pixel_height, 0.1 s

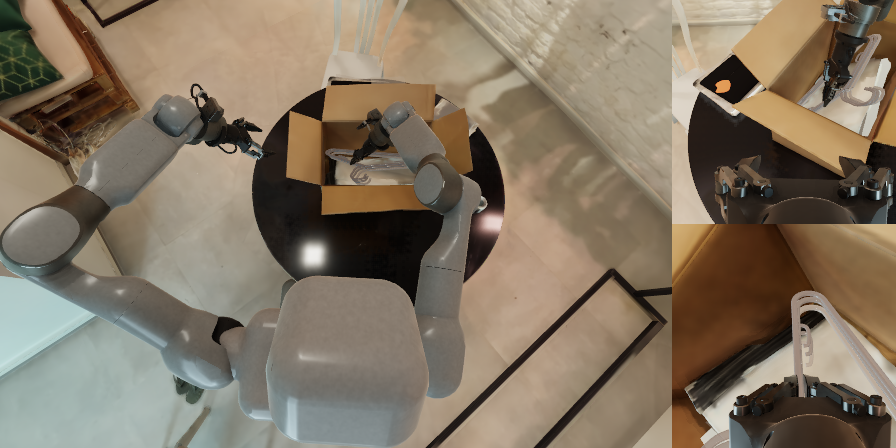R 56 1097 580, -42 91 0, 68 32 66, 9. L -206 848 518, 53 79 31, 51 -1 -86, 89. Camera 1251, 0 95 30, 100 0 0

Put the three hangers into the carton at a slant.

R353165140498503502491 L268142403500500500501
